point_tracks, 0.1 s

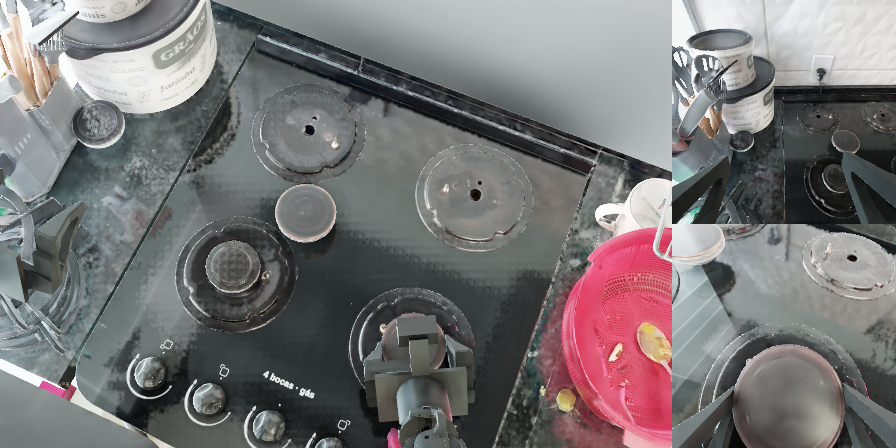R 96 152 992, -1 -47 88, 99 -9 -4, 79. L -290 -26 779, 38 -64 66, 91 38 -15, 89. Camera 1013, 0 -38 -93
0: (425.0, 415.0, 0.886)
1: (373.9, 351.8, 0.994)
2: (454.7, 344.6, 0.990)
10: (-52.2, 283.0, 0.699)
11: (83.9, 218.0, 0.771)
12: (-13.2, 175.6, 0.787)

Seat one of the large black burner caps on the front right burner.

0: (427.3, 408.1, 0.887)
1: (381.4, 350.9, 0.997)
2: (448.8, 345.8, 0.996)
10: (-52.4, 282.9, 0.699)
11: (83.6, 217.9, 0.771)
12: (-13.2, 175.6, 0.787)
